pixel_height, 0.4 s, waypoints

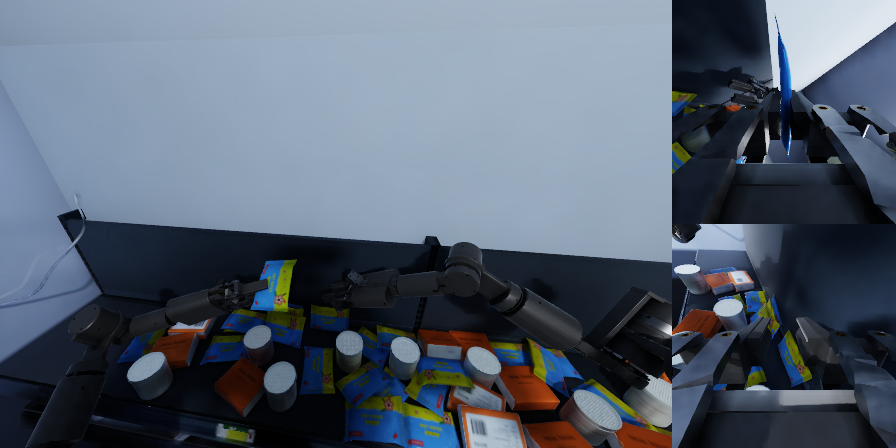R -10 454 487, -70 53 47, 48 -14 87, 29. L -171 379 424, 95 -25 17, -15 -88 -45, 8. Base. Camera 653, 0 44 90, 100 -1 0

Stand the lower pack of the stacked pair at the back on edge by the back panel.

R331291215490503516502 L263287274500500500494 B500500500
